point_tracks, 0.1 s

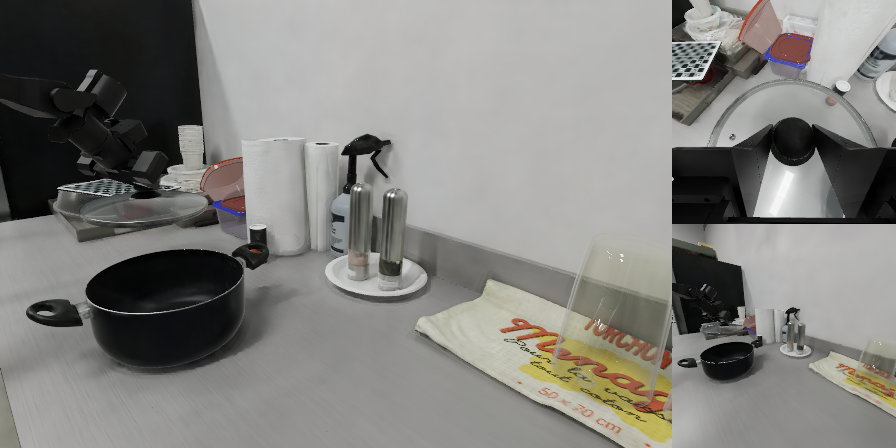R -399 -83 845, 24 47 85, 93 15 -34, 41. Camera 404, 3 -95 -31
0: (103.3, 148.0, 0.743)
1: (134.0, 182.5, 0.855)
2: (156.5, 185.8, 0.834)

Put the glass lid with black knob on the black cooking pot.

0: (101.9, 150.5, 0.692)
1: (145.8, 188.2, 0.796)
2: (153.0, 189.6, 0.787)
